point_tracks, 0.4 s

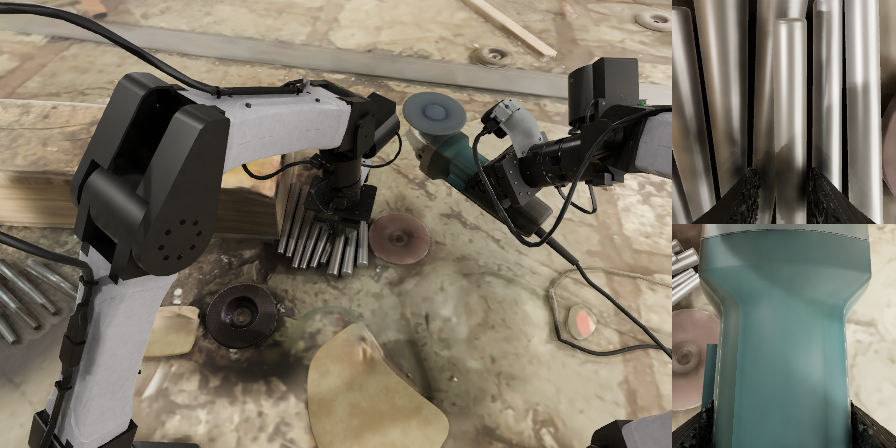R 225 -71 609, -45 5 89, 75 -52 41, 56. L 7 8 669, 0 56 83, 97 20 -13, 27. Camera 565, 0 -60 -80
0: (555.7, 163.2, 0.503)
1: (466.9, 189.9, 0.594)
2: (496.4, 166.7, 0.625)
10: (341.0, 183.0, 0.569)
11: (353.8, 231.4, 0.666)
12: (327.0, 226.0, 0.672)

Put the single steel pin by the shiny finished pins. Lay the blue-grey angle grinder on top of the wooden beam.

0: (555.8, 163.1, 0.503)
1: (475.0, 183.5, 0.602)
2: (488.9, 172.6, 0.617)
10: (341.1, 181.8, 0.566)
11: (354.2, 230.8, 0.662)
12: (327.3, 225.5, 0.669)
